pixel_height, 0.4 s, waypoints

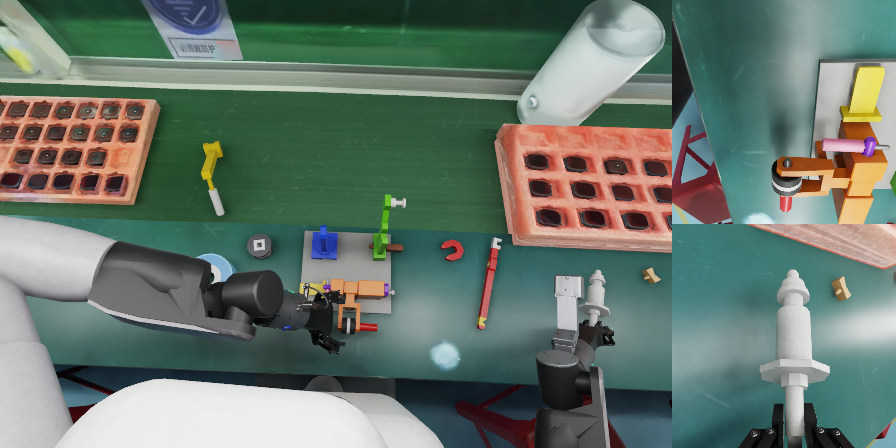R 543 777 44, 71 61 34, 69 -69 -20, 14. L 5 691 45, 50 87 -5, 4 3 100, 69. Camera 841, 0 94 33, 100 0 0

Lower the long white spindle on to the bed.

R591326057500501499486 L339322151500500500501
